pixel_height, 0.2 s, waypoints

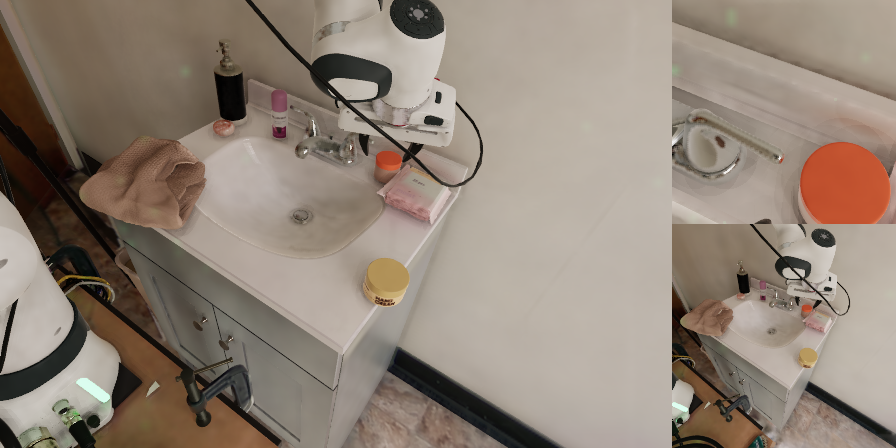R 138 447 670, 7 88 47, 99 2 -17, 72. Camera 534, 5 70 71, 100 -7 0

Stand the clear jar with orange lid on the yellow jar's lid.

R390154070499505499499
